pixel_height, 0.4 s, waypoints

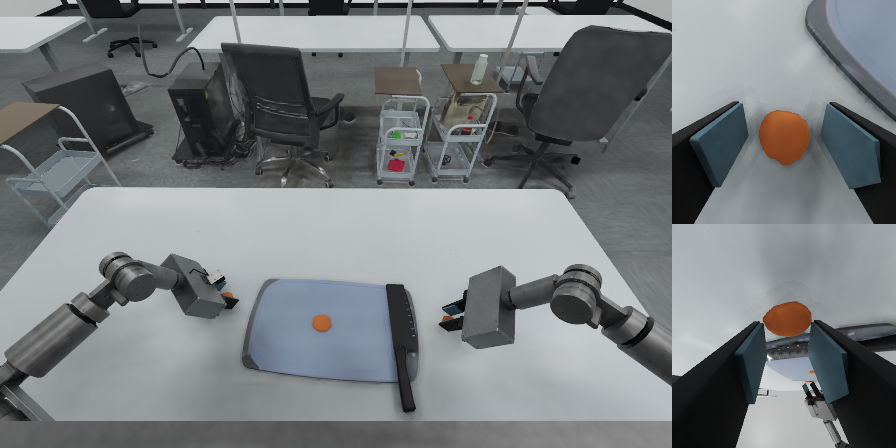R 255 675 343, -49 85 20, -38 1 -93, 33. L -281 706 424, 38 87 32, 64 1 -77, 59. Base. Camera 729, 0 73 69, 100 0 0

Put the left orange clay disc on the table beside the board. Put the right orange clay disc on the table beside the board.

R451321034500500500497 L225293031500501500501 B500500500
